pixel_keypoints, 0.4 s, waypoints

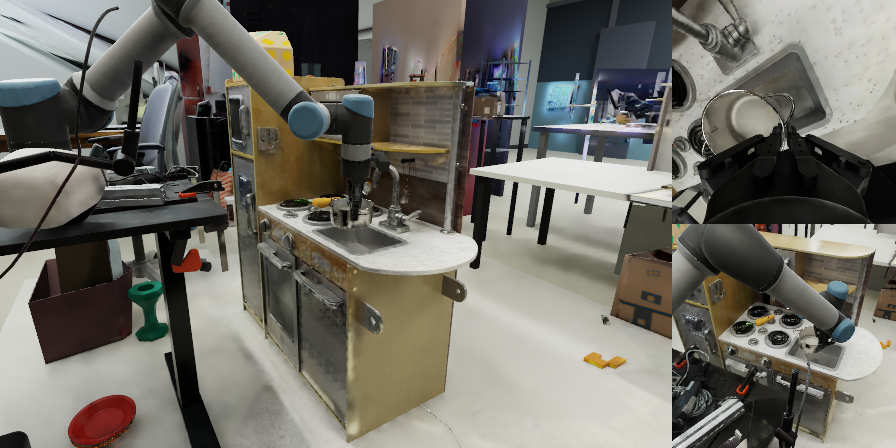R 49 -30 1057, -2 91 42, 7 42 -90, 7. Camera 437, 0 -95 -30

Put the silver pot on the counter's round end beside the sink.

R555435386554503388553508394
